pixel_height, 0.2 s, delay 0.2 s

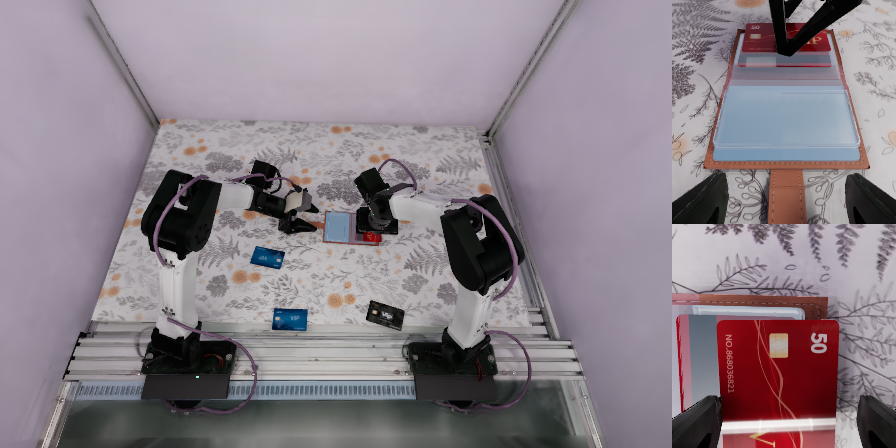R 144 828 462, 2 96 28, 100 -1 -3, 66. L -29 813 474, 89 45 -6, -6 -1 -100, 58. Camera 850, 4 87 49, 100 -4 0

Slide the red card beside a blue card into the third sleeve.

R374224040499498502501 L314219037500500500500
